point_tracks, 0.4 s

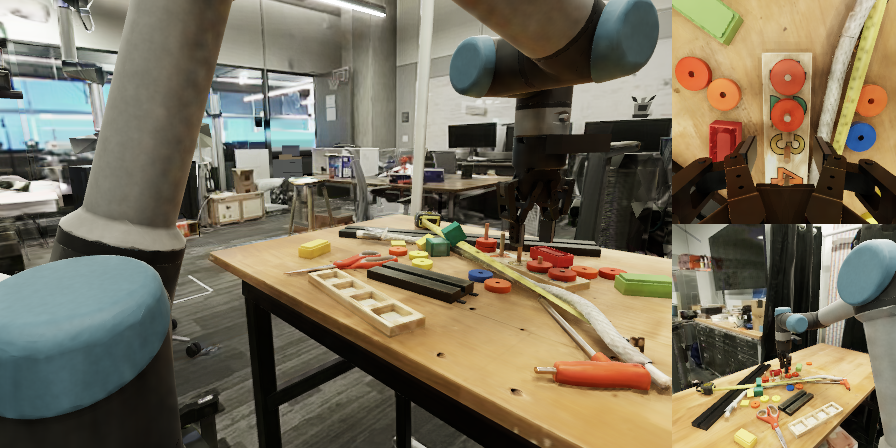R 316 17 618, 2 98 20, -94 9 -32, 51. Camera 218, -2 -98 -21
0: (538.5, 159.2, 0.594)
1: (549.0, 232.6, 0.630)
2: (514.6, 236.8, 0.607)

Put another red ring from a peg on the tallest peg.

0: (548.5, 169.5, 0.577)
1: (558.8, 244.2, 0.613)
2: (523.7, 249.2, 0.589)
